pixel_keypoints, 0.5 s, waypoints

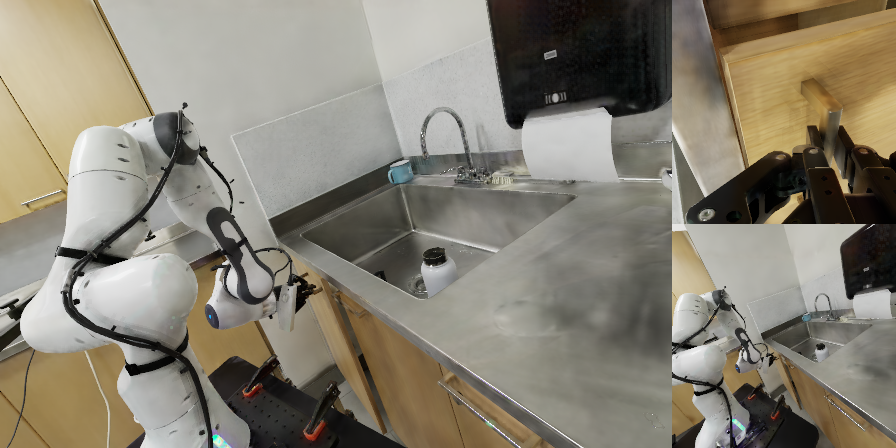R -82 218 1086, 70 -6 71, -10 98 18, 15. Camera 659, -33 -89 -31

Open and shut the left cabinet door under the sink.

R379630569416622517416630518
